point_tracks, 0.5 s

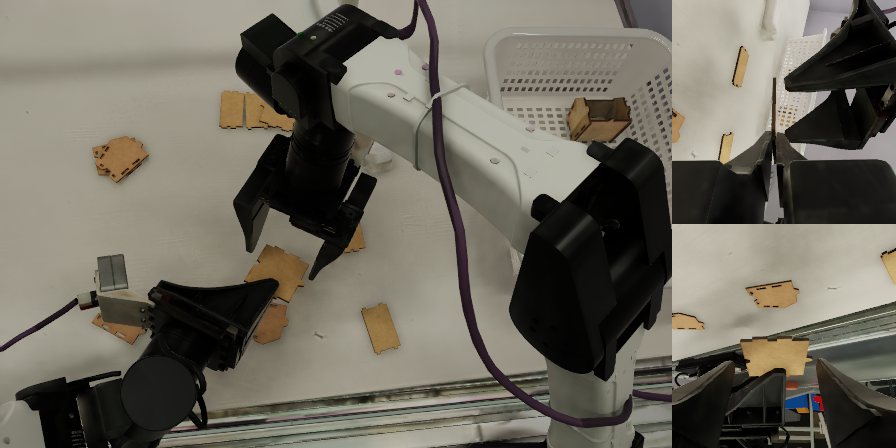R -54 30 640, -20 59 79, 91 40 -7, 68. L -78 68 632, 38 -69 62, 21 -58 -78, 2. Camera 719, 9 -37 -93
0: (303.5, 179.3, 0.546)
1: (248.5, 234.9, 0.644)
2: (323.5, 268.6, 0.637)
10: (203.0, 385.3, 0.558)
11: (263.2, 282.8, 0.624)
12: (260.8, 293.3, 0.641)

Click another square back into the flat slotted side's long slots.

0: (309.3, 169.2, 0.541)
1: (253.5, 227.0, 0.638)
2: (330.3, 258.7, 0.634)
10: (201.5, 385.6, 0.558)
11: (262.5, 284.6, 0.625)
12: (260.3, 294.2, 0.641)
